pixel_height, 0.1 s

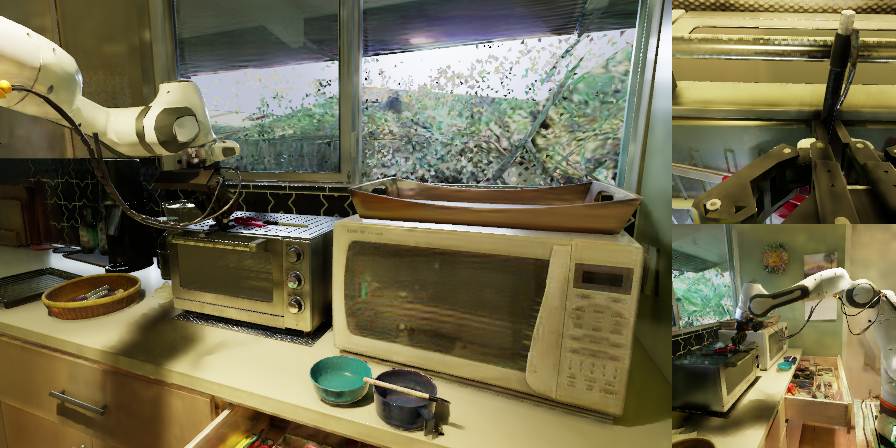R -282 176 945, 13 94 32, -93 1 37, 10. Camera 442, 0 18 98, 100 1 0

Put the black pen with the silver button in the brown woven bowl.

R209211307500501501491
